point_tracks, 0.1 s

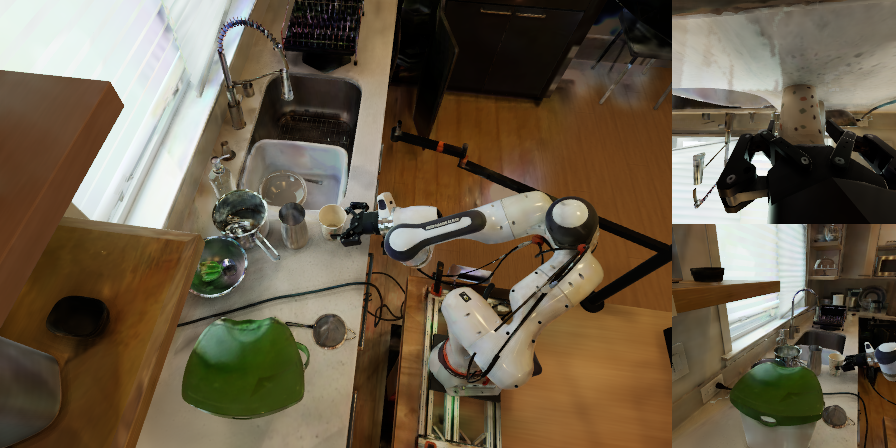R -6 2 1313, -87 4 48, -23 84 -49, 85. Camera 1197, 0 -50 -86
0: (368.5, 223.1, 1.255)
1: (337.9, 211.3, 1.339)
2: (330.4, 238.8, 1.287)

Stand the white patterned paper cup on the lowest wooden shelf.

0: (368.5, 223.0, 1.255)
1: (337.8, 211.9, 1.337)
2: (330.6, 237.9, 1.289)
